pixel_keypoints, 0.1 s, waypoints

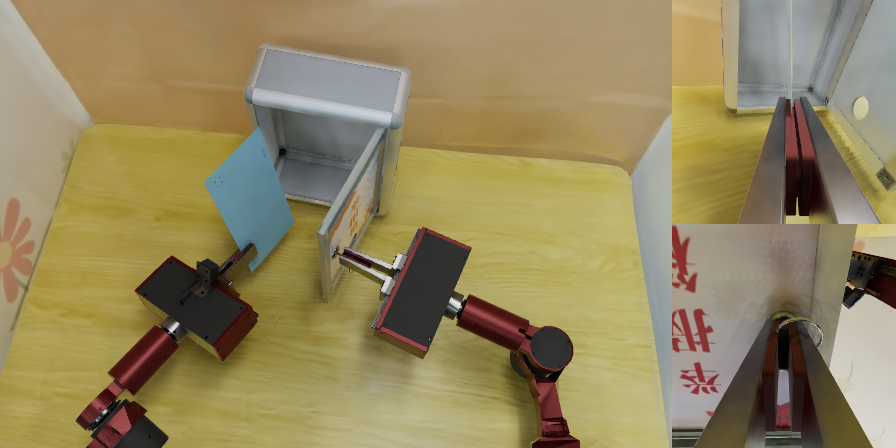R 20 48 845, -90 -40 19, -44 82 -37, 5. L -132 43 901, 59 -66 45, 80 41 -44, 1. Camera 919, 0 -45 -89

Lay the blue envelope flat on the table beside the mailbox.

R594607499517543499512561501 L351639496411553498403546495
